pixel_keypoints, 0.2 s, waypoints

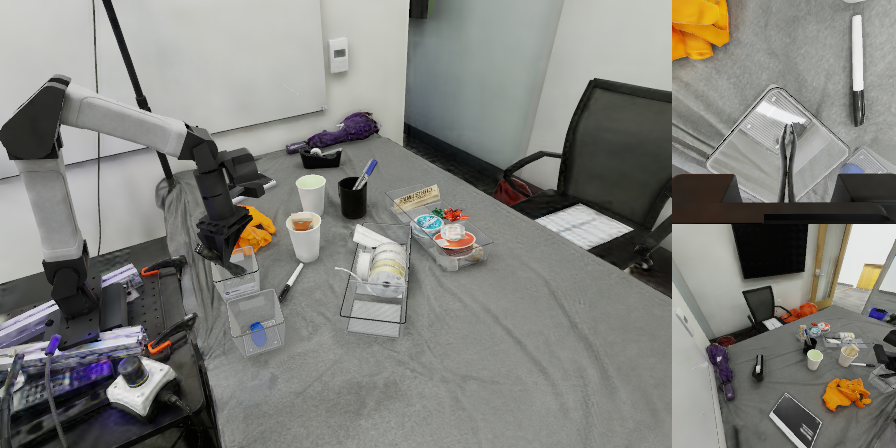R -251 78 813, 13 86 50, 88 13 -46, 20. Camera 623, -6 -82 -56

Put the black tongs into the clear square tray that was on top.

R370491511383560502390563513
